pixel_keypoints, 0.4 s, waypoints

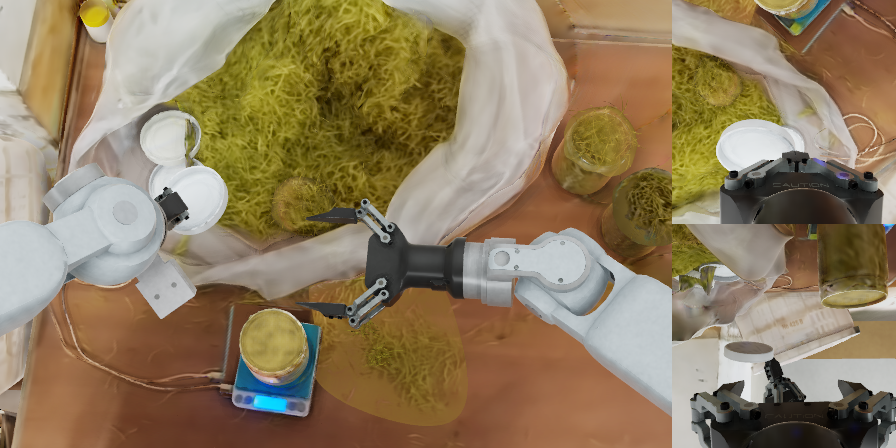R -40 42 1052, -97 -4 23, -10 95 -29, 101. L -209 -4 1108, -2 -4 100, -81 59 1, 1. Camera 1250, 0 -29 -96

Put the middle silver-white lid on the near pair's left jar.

R566561498470480498458629498 L335574471354555474363543473
